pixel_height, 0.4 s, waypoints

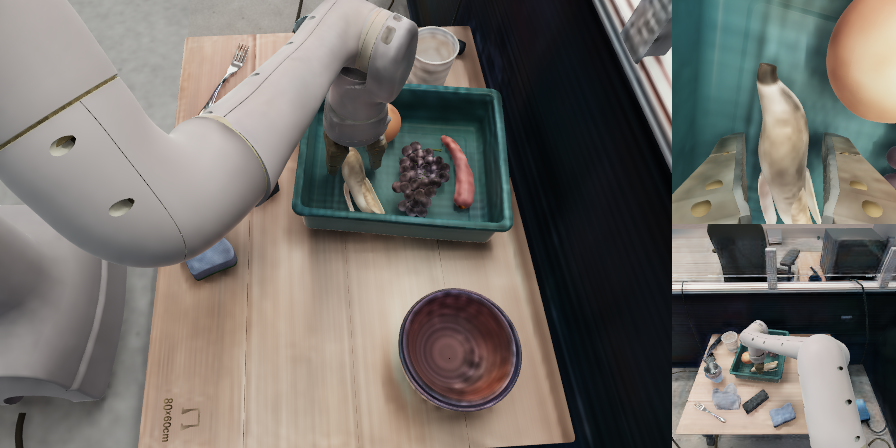R 29 697 471, 0 100 0, 99 0 15, 56. Camera 724, 0 89 45, 100 0 0

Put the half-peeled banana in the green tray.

R355136112500500500504
